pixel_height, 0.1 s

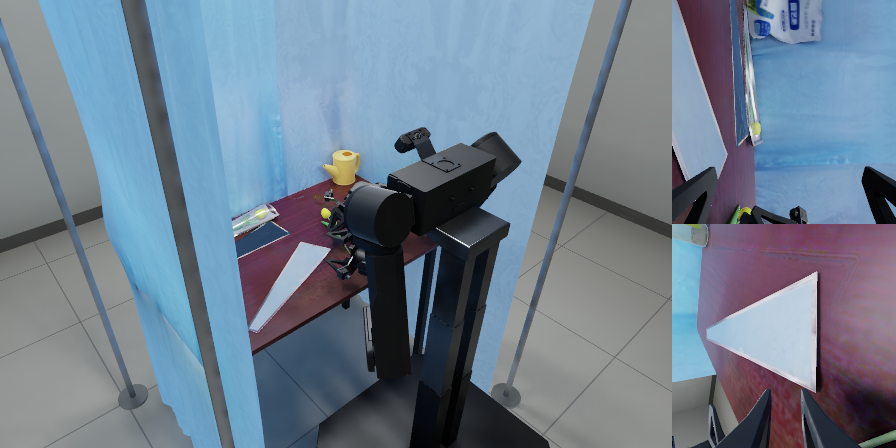R -17 979 1395, -64 59 -50, 26 77 58, 20. L -17 926 1223, -89 -2 46, 3 -100 1, 99. Camera 1045, 0 56 83, 100 0 0

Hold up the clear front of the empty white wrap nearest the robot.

R327233048493499502499 L332246127502500499500
